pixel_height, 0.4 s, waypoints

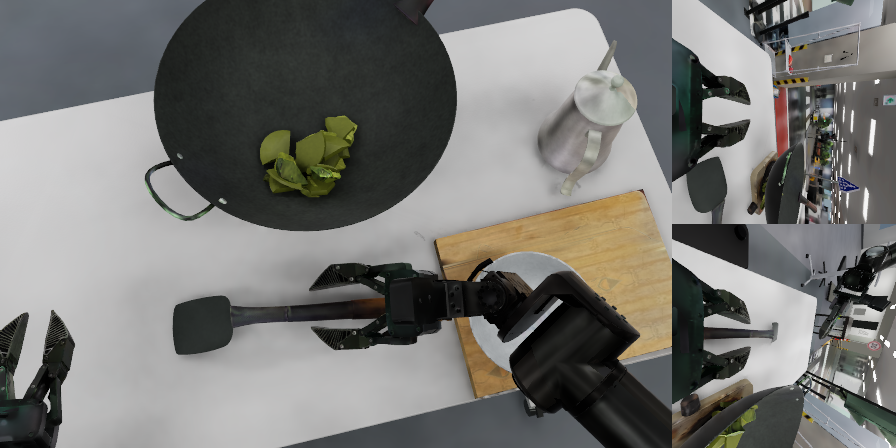R -26 895 203, -85 52 7, -5 -21 98, 47. L -366 848 178, -6 31 95, 100 -1 7, 31. Camera 998, 0 94 34, 100 0 0

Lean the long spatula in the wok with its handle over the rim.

R316309103500500500502 L035322149500500501501
